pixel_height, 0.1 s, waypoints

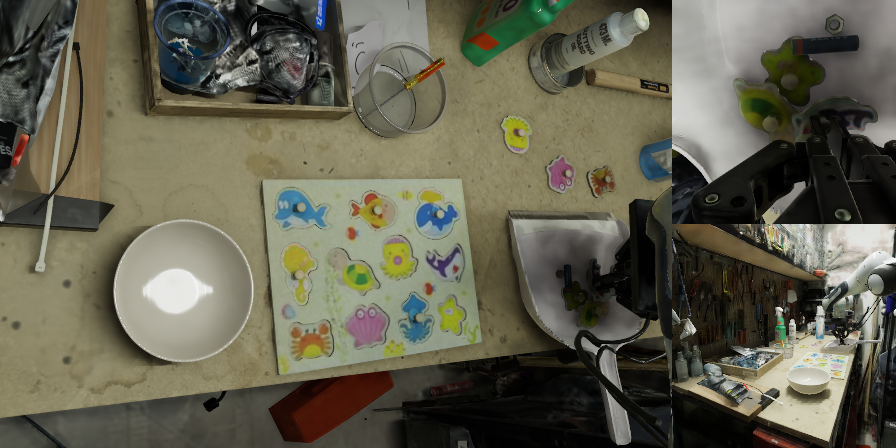R 830 684 76, 11 99 -13, 19 10 98, 11. Camera 715, 47 87 16, 88 -48 0

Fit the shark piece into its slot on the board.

R605281059500500500489
